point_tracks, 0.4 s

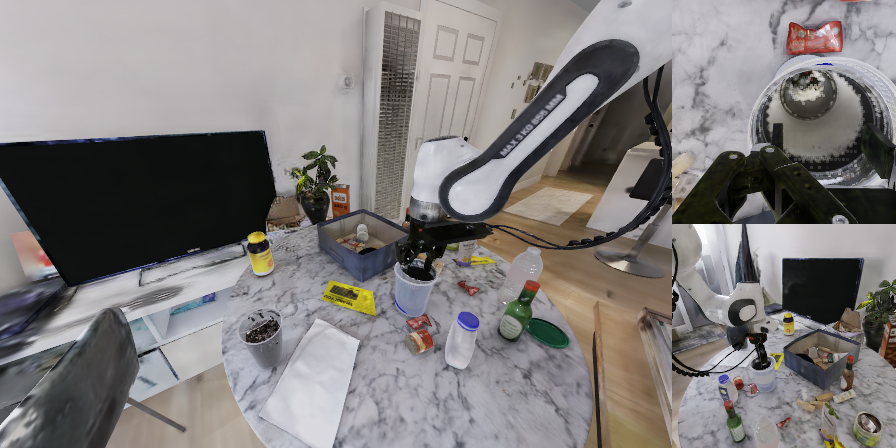R 227 129 598, 3 89 45, -97 13 -19, 62. Camera 529, -3 -89 -45
0: (423.8, 232.6, 0.544)
1: (429.8, 267.5, 0.606)
2: (403.7, 272.4, 0.591)

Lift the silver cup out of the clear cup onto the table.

0: (423.0, 237.2, 0.549)
1: (429.3, 271.3, 0.611)
2: (403.2, 276.4, 0.595)
